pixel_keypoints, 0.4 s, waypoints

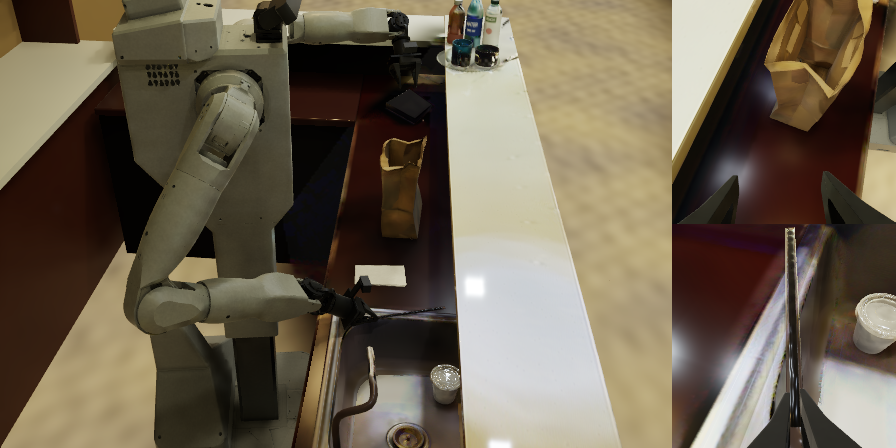R 102 254 1943, 83 33 45, 21 55 -81, 6. L 235 -458 2348, 13 98 -17, -98 11 -15, 50. Base. Head -6 57. Camera 1495, 0 -83 -56

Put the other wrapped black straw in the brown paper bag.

R501618499536634498538640502 L566241500562293500581290500 B500500500
